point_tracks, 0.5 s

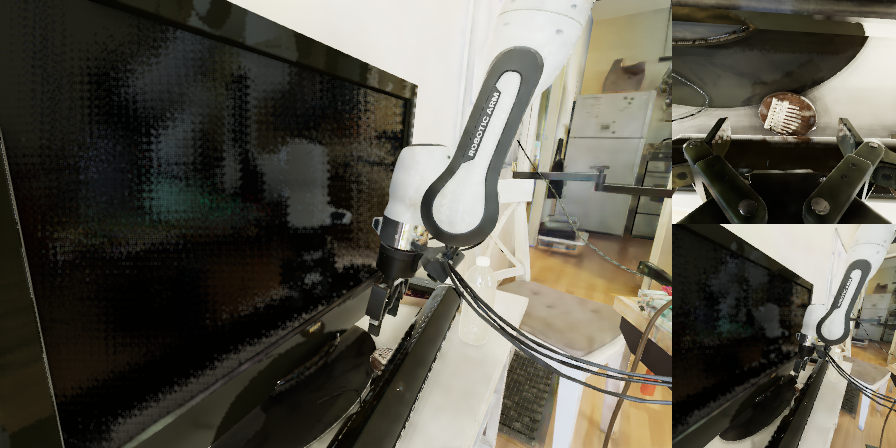R 90 196 645, -17 95 26, 49 -15 86, 89. Camera 434, 2 -97 -25
0: (395.8, 268.3, 0.613)
1: (370.9, 337.2, 0.598)
2: (392.1, 314.0, 0.692)

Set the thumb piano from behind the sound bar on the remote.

0: (395.8, 296.0, 0.625)
1: (371.6, 364.3, 0.610)
2: (392.3, 337.9, 0.704)
